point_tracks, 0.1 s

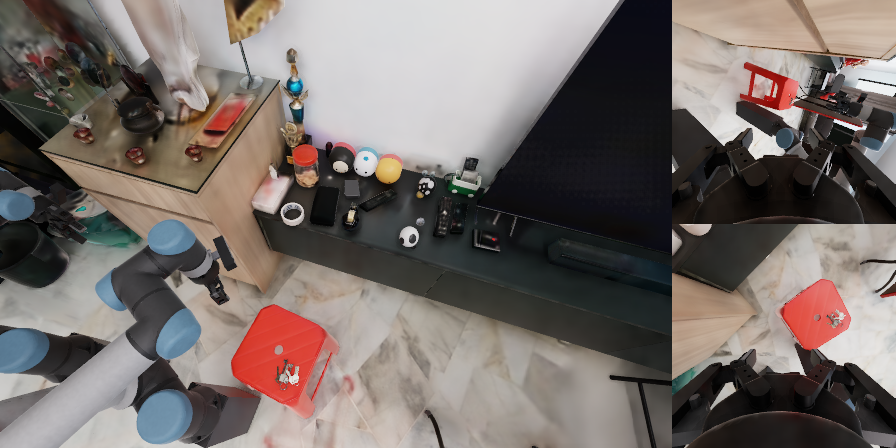R -332 178 817, 1 54 84, 52 72 -47, 85. L -805 37 903, 74 62 24, 59 -43 -69, 85. Camera 1122, 0 -53 -85
0: (203.3, 269.3, 0.715)
1: (214.5, 271.6, 0.841)
2: (226.5, 301.6, 0.792)
10: (44.9, 211.6, 0.874)
11: (82.0, 228.5, 0.867)
12: (82.9, 241.9, 0.939)

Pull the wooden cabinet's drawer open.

0: (203.3, 269.3, 0.716)
1: (214.5, 271.6, 0.841)
2: (226.5, 301.6, 0.792)
10: (47.7, 214.2, 0.893)
11: (83.9, 224.1, 0.879)
12: (86.1, 243.0, 0.945)
